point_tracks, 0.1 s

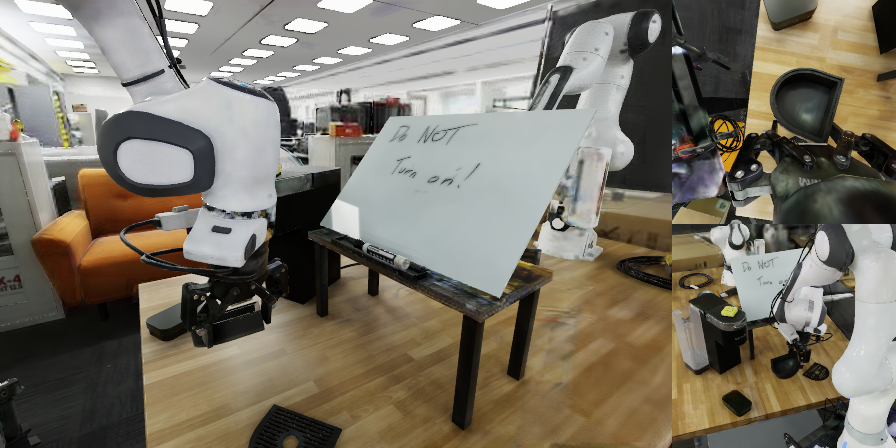R -147 161 497, -14 89 43, 77 -18 62, 87. Camera 405, 0 -96 -28
0: (239.3, 264.2, 0.446)
1: (202.3, 345.9, 0.464)
2: (269.9, 319.0, 0.530)

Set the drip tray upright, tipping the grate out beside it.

0: (239.7, 295.6, 0.460)
1: (207.8, 359.9, 0.498)
2: (258.2, 339.6, 0.547)
